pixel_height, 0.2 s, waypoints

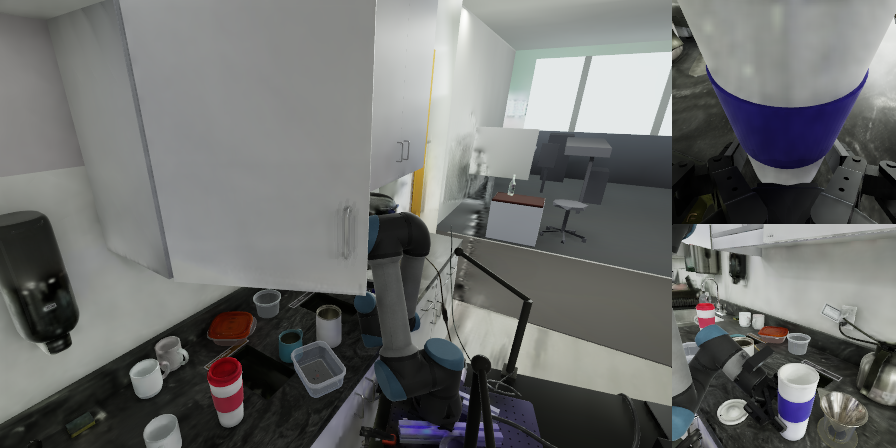R 157 828 1238, 20 54 82, 97 0 -23, 70. Camera 866, 0 35 94, 100 0 0

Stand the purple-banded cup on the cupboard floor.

R372298056500500500460
